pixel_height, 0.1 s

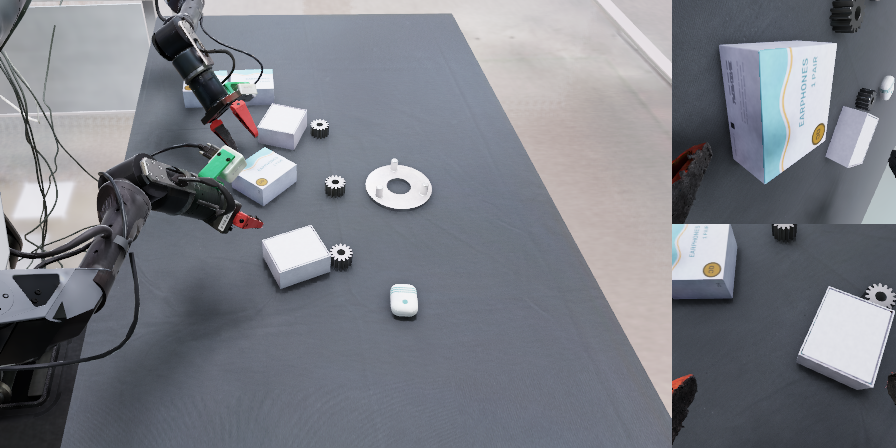R -143 675 699, 44 71 55, 78 0 -63, 99. L -163 730 962, 58 67 -46, 52 -74 -43, 99. Camera 820, 3 71 71, 100 -4 0

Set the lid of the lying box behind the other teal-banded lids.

R233211144500500500501 L241131111500501497501
